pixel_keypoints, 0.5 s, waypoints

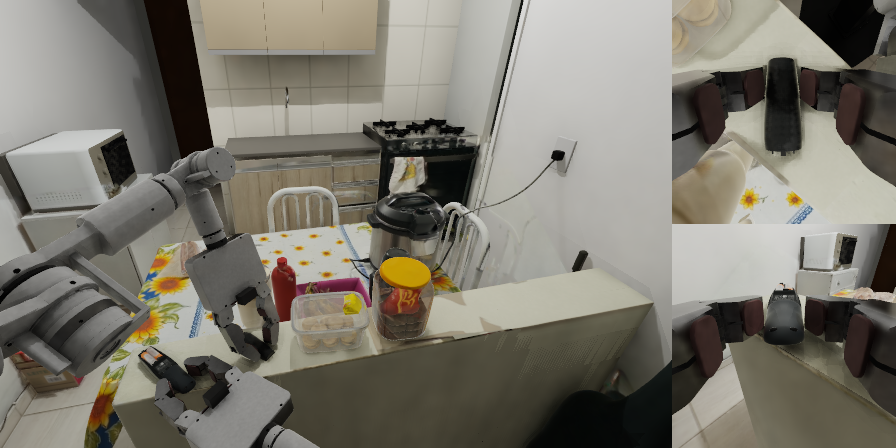R -353 337 710, -83 -11 55, 55 -36 75, 40. L -181 307 785, 29 92 28, -60 40 -70, 39. Base. Camera 660, 0 -88 -48

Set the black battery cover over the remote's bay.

R376758504332739507354713500 L407615487416689490433668485 B500500503
